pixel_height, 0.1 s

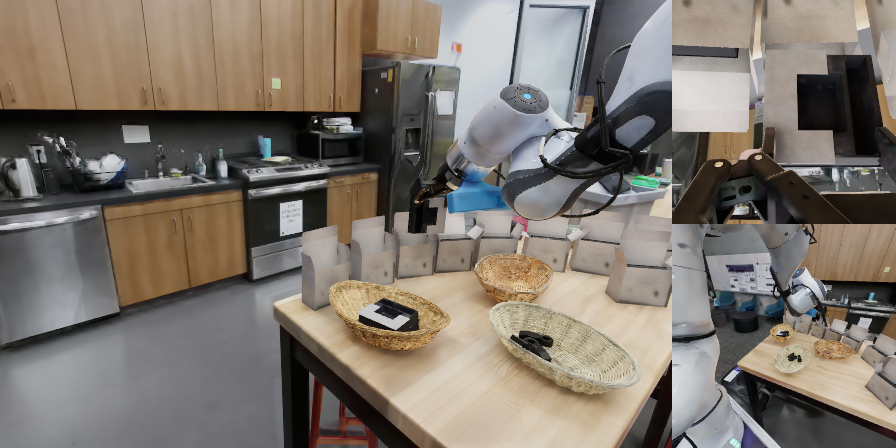R 222 218 832, -20 69 70, -97 -1 -26, 72. Camera 423, 0 31 95, 100 -1 0

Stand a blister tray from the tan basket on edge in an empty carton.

R425202205504498500490
